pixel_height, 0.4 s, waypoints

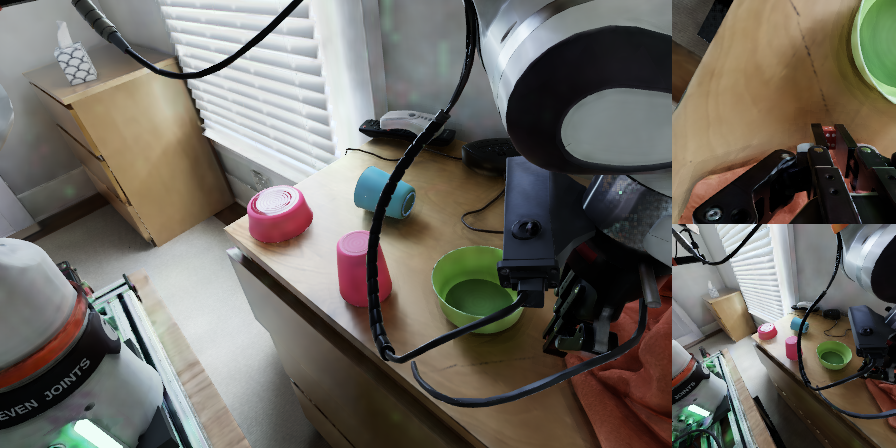R 166 399 266, -20 98 7, 32 -1 95, 14. Camera 450, -10 62 78, 99 16 0

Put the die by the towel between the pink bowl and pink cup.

R562332067499499500487
